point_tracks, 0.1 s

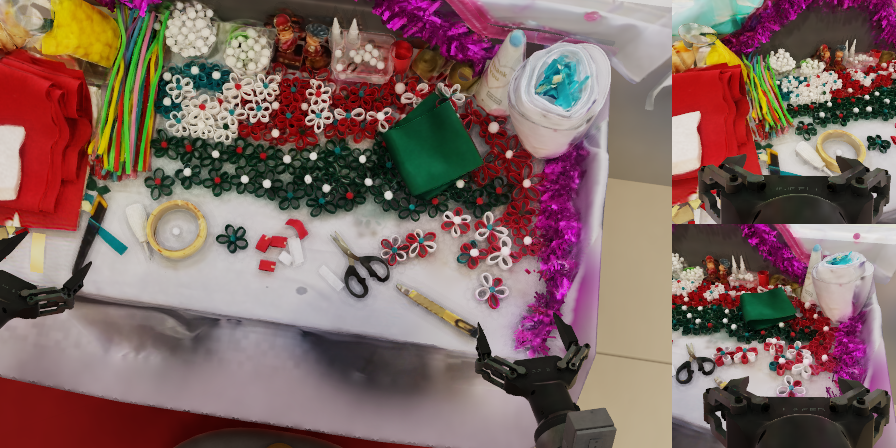R 247 129 909, -11 -63 77, 99 -12 4, 103. L -389 32 928, 35 -58 73, 91 40 -12, 103. Camera 1029, 0 -24 -97
0: (545.6, 389.7, 0.818)
1: (471.1, 323.4, 0.907)
2: (558.9, 312.1, 0.912)
10: (-2.4, 304.2, 0.841)
11: (97.6, 264.7, 0.921)
12: (22.5, 229.4, 0.936)

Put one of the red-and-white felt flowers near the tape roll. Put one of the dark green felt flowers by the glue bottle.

0: (545.5, 388.1, 0.818)
1: (484.0, 321.5, 0.909)
2: (543.2, 312.4, 0.912)
10: (-1.9, 302.5, 0.842)
11: (86.3, 258.6, 0.925)
12: (35.4, 233.6, 0.935)
